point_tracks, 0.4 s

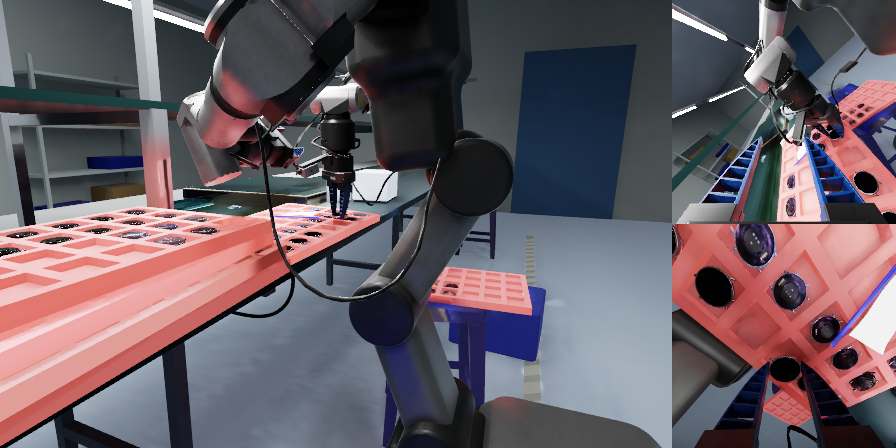R 8 -30 1084, -1 98 22, -40 -21 89, 43. L -104 -184 913, 38 -20 90, 69 71 -13, 60. Camera 245, 0 -98 -21
0: (339.9, 166.8, 1.057)
1: (344.1, 214.7, 1.055)
2: (334.5, 210.4, 1.112)
10: (259.9, 142.0, 0.804)
11: (301.5, 153.4, 0.907)
12: (277.2, 128.9, 0.918)

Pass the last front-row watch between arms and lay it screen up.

0: (339.8, 168.8, 1.059)
1: (343.3, 216.2, 1.063)
2: (335.3, 212.6, 1.109)
10: (259.7, 142.0, 0.804)
11: (301.4, 153.4, 0.907)
12: (277.0, 128.8, 0.918)
